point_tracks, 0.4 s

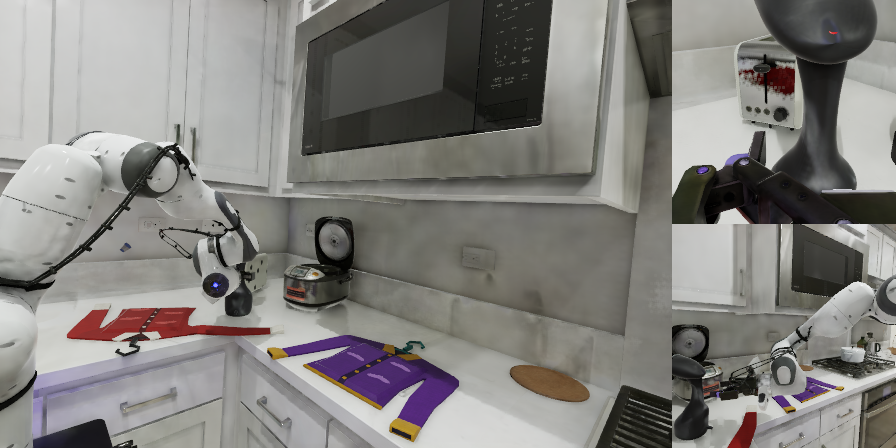R -376 186 1224, -14 4 99, 99 6 14, 87. Camera 440, 7 -100 -4
0: (230.5, 277.0, 1.106)
1: (221.4, 272.8, 1.217)
2: (250.7, 273.8, 1.232)

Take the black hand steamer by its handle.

0: (233.9, 278.7, 1.162)
1: (224.8, 274.7, 1.272)
2: (252.8, 275.6, 1.288)
